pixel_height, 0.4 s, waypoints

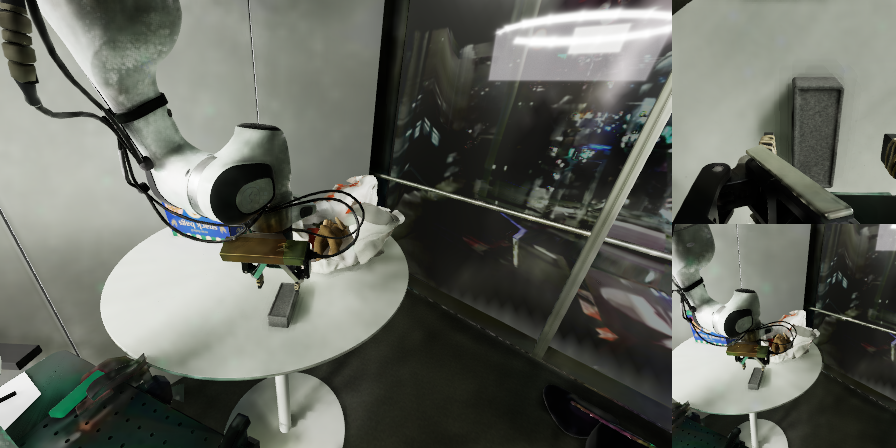R -110 401 492, 1 99 10, -100 0 8, 75. Camera 500, 2 44 90, 100 -4 0

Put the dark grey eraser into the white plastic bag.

R282312018499500500499
